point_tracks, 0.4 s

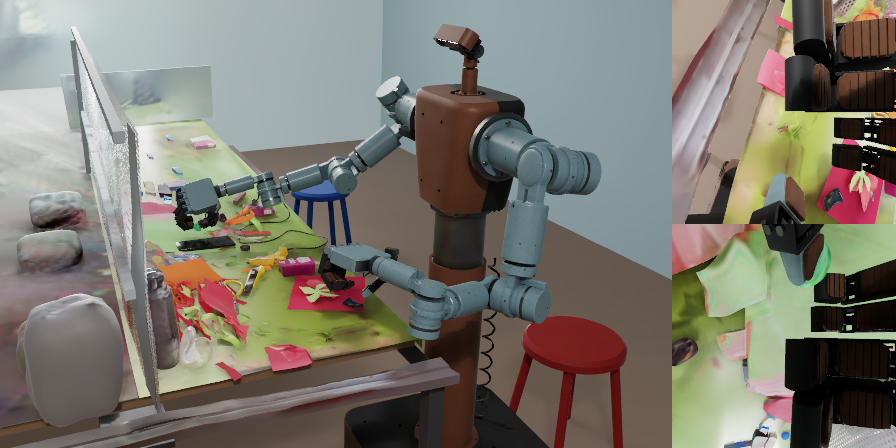R -462 9 2334, -5 65 76, 100 6 1, 7, tips -71 -82 99, -69 -99 103, -46 -107 100, -14 -82 62, 5 -92 54. L 37 149 1636, -8 93 35, -87 -23 44, 46, tips -74 76 107, -78 130 113, -56 143 112, -12 82 60, 8 92 53. Camera 842, 0 -94 -34
0: (189.1, 201.7, 2.243)
1: (188.6, 226.6, 2.334)
2: (197.1, 227.1, 2.334)
3: (-0.071, -0.082, 0.099)
4: (-0.069, -0.099, 0.103)
5: (-0.046, -0.107, 0.100)
6: (-0.014, -0.082, 0.062)
7: (0.005, -0.092, 0.054)
10: (357.1, 240.7, 1.595)
11: (339.8, 285.9, 1.651)
12: (365.4, 293.9, 1.622)
13: (-0.074, 0.076, 0.107)
14: (-0.078, 0.130, 0.113)
15: (-0.056, 0.143, 0.112)
16: (-0.012, 0.082, 0.060)
17: (0.008, 0.092, 0.053)

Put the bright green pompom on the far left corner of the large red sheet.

0: (189.2, 199.6, 2.239)
1: (189.0, 224.3, 2.331)
2: (197.2, 224.8, 2.331)
3: (-0.072, -0.082, 0.099)
4: (-0.069, -0.099, 0.104)
5: (-0.046, -0.107, 0.101)
10: (357.1, 240.7, 1.595)
11: (339.1, 285.7, 1.652)
12: (366.1, 294.2, 1.621)
13: (-0.074, 0.076, 0.106)
14: (-0.078, 0.129, 0.113)
16: (-0.012, 0.082, 0.061)
